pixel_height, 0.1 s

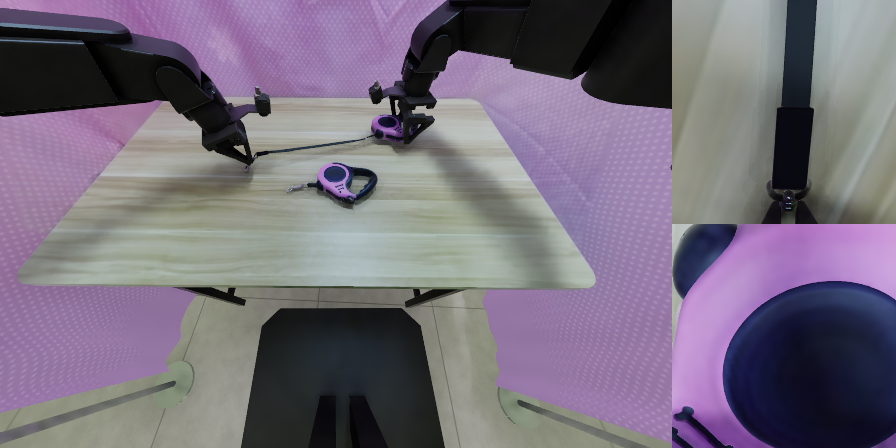R 176 304 468, -1 100 -1, -14 0 99, 92. L -200 296 342, 20 98 7, 34 -1 -94, 6. Base. Camera 327, 0 87 50, 100 0 0

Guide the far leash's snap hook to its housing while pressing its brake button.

R396129022500499500459 L259155032504500489494 B500500500
